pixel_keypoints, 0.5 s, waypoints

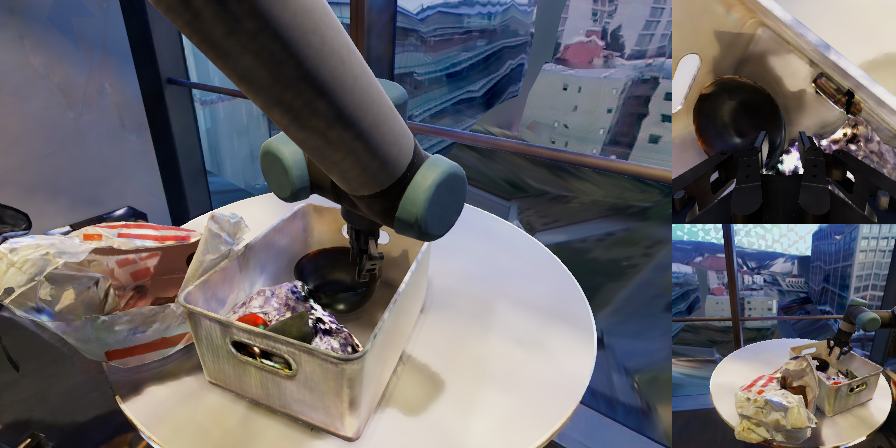R 40 66 690, -4 75 66, 21 65 -73, 32. Camera 534, -2 -88 -47

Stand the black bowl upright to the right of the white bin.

R515545596507594588515635583
